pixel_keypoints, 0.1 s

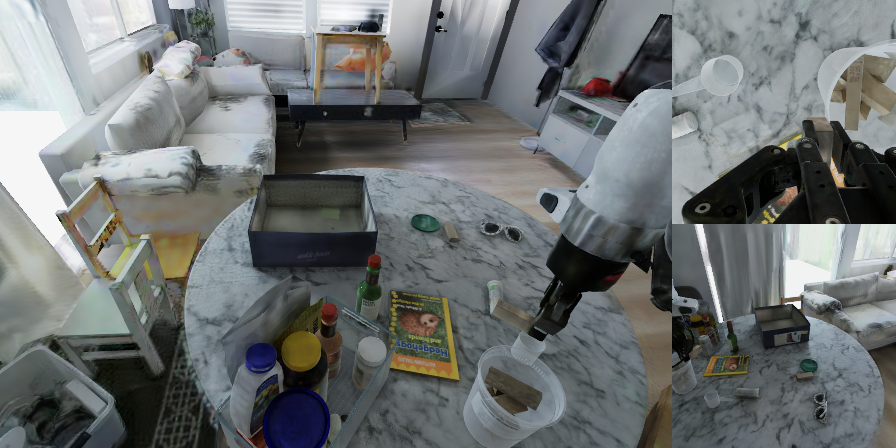R 304 155 485, -4 81 59, -64 43 -64, 16. Camera 586, 5 -79 -61

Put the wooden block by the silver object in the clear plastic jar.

R756609406712686417708701436
